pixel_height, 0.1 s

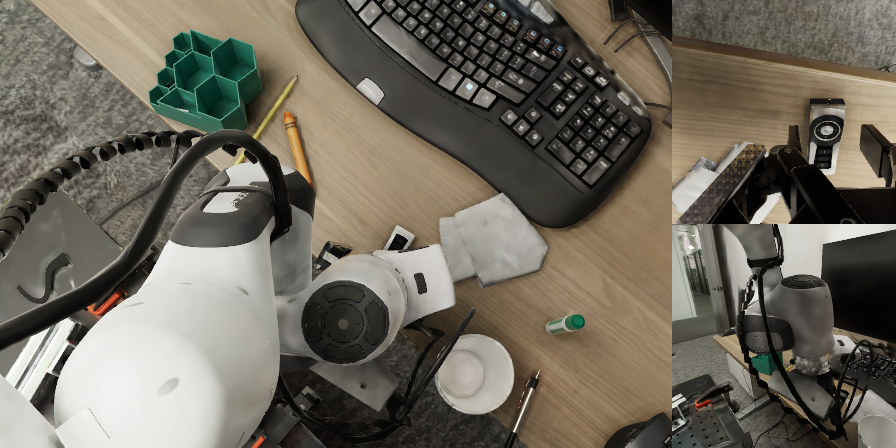R 54 1010 127, 14 96 23, -86 0 51, 49. Camera 1052, 0 98 18, 100 0 0

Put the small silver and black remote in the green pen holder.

R382275032500500500501
